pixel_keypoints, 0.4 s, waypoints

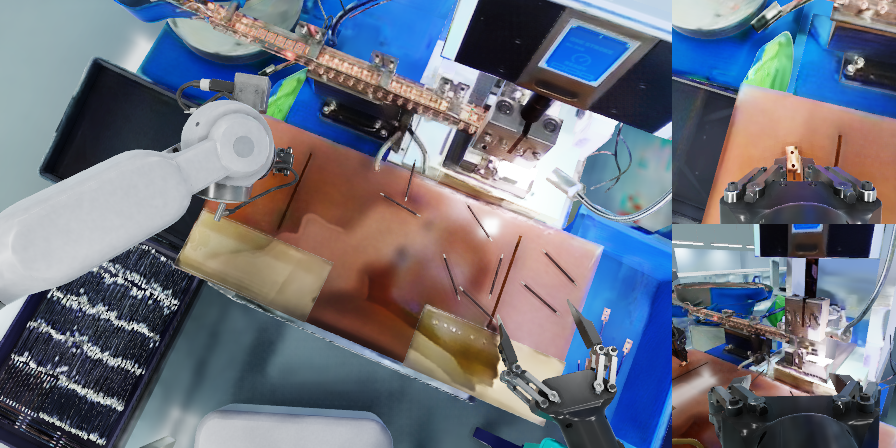R 244 109 601, -20 -84 51, 98 -21 4, 88. L -103 -104 818, 5 -7 100, 99 14 -4, 13. Camera 771, 0 -27 -96

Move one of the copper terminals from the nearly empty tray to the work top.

L424401505447410504431406504
